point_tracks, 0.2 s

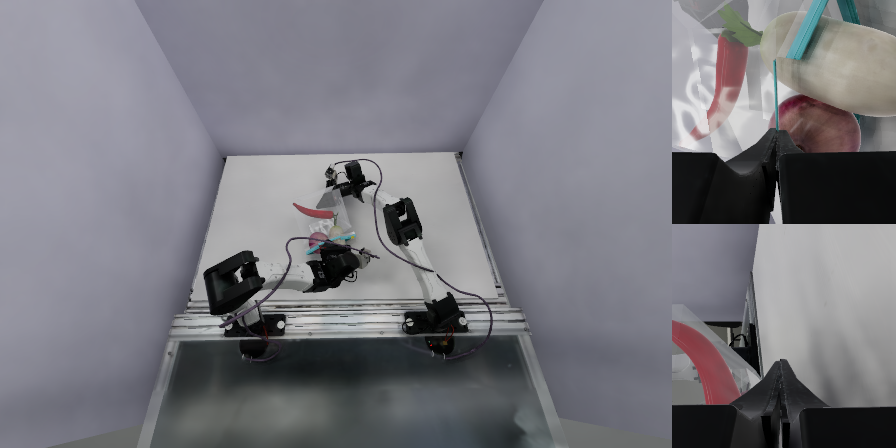R -70 -77 1073, -96 26 10, 17 26 95, 0. L -25 67 946, 12 -55 83, 17 83 53, 1. Camera 951, -2 -50 -87
0: (347.1, 197.2, 1.062)
1: (318.3, 204.3, 1.064)
2: (319.4, 205.9, 1.083)
10: (323.8, 265.2, 0.847)
11: (329.7, 245.0, 0.952)
12: (328.6, 240.3, 0.941)

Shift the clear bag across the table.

0: (346.8, 200.6, 1.081)
1: (318.6, 208.6, 1.082)
2: (319.8, 210.3, 1.101)
10: (323.9, 268.3, 0.853)
11: (329.0, 245.5, 0.953)
12: (328.0, 241.4, 0.941)
